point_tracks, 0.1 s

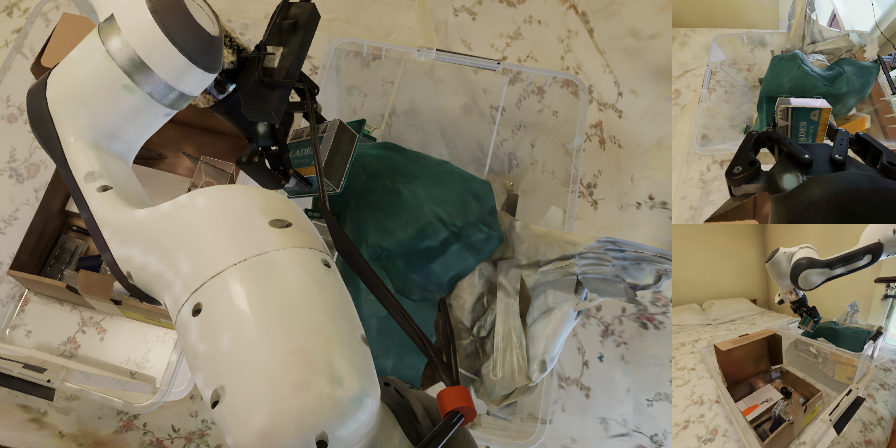R -24 -83 783, 58 45 68, -29 89 -34, 81. Camera 958, 0 -33 -94
0: (252.4, 101.8, 0.701)
1: (328.4, 123.9, 0.801)
2: (304.4, 193.0, 0.766)

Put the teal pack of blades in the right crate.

0: (258.4, 116.7, 0.764)
1: (327.6, 143.9, 0.853)
2: (315.7, 183.7, 0.833)
